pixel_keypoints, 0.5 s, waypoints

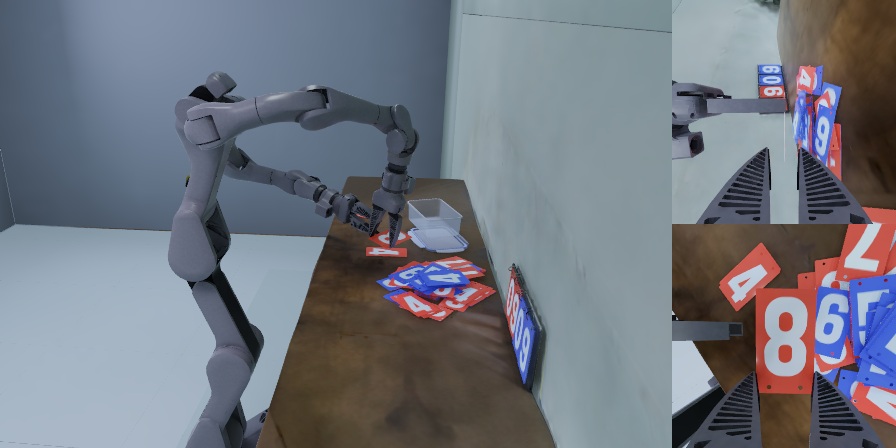R 147 46 1886, -15 87 46, 73 41 -55, 73. L 133 6 1980, 71 43 -55, -15 87 47, 37. Camera 830, 0 -94 -34

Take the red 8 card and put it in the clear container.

R553472500536513499556530502 L519485493544516492546498494
